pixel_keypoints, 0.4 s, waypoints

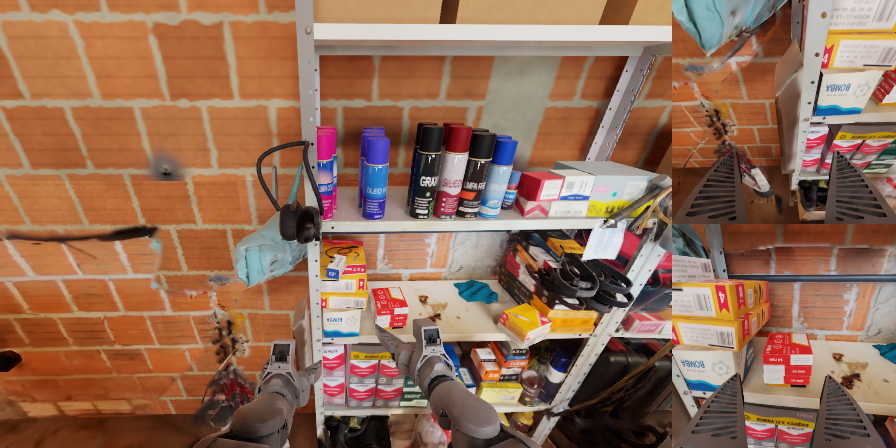R 170 279 734, -10 -9 99, 99 -4 9, 109. L -104 356 686, 0 20 98, 100 1 0, 119. Base. Camera 685, 0 -89 -45

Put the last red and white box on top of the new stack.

done
